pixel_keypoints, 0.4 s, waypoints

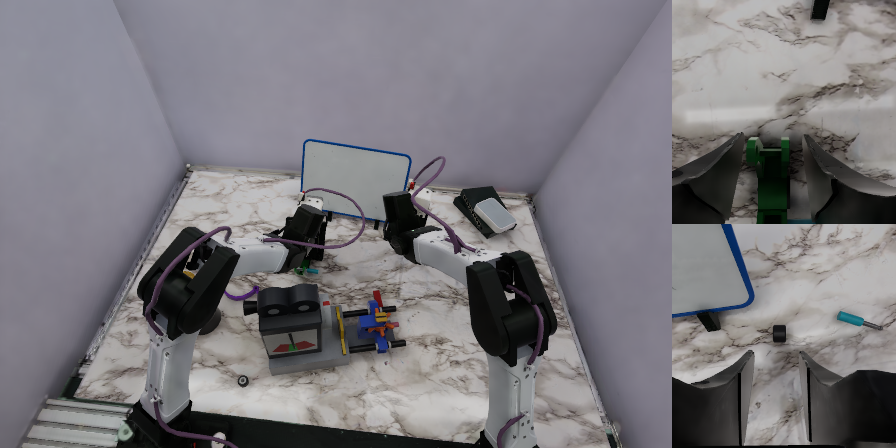R 183 24 942, 26 -22 94, 94 28 -20, 41. L -77 58 955, 9 -19 98, 99 13 -7, 52. Camera 810, 3 -63 -78

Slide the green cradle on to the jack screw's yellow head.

R563531500555507501579519499 L464549500487533500458528500
